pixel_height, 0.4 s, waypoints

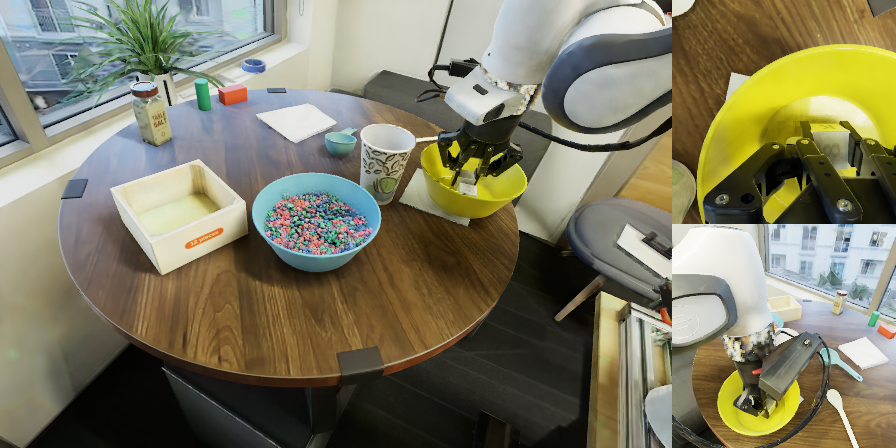R 263 361 542, 5 98 19, 98 -1 -22, 29. Camera 391, 6 67 74, 100 -9 0

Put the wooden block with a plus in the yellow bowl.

R465181028500501501471
